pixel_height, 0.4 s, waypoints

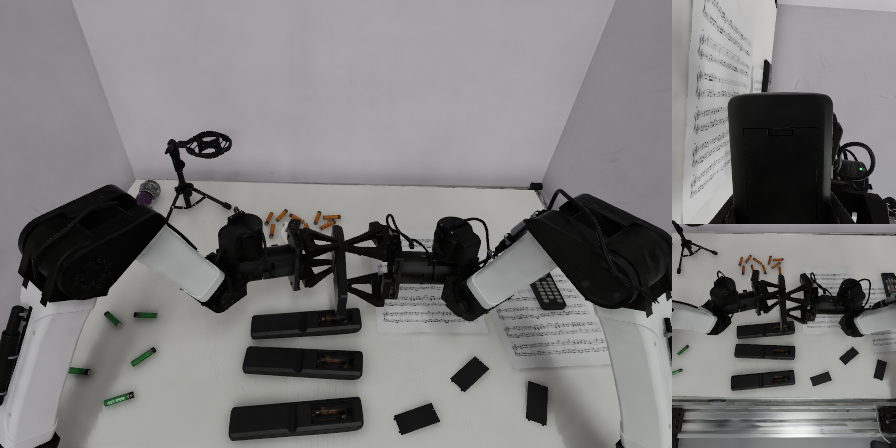R 28 530 503, -100 1 2, -1 -100 0, 93. L 10 557 562, 94 12 31, 9 -99 11, 48. Camera 670, 1 65 76, 100 -2 0

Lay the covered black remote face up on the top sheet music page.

R347266141500500500501 L339247134511498491488
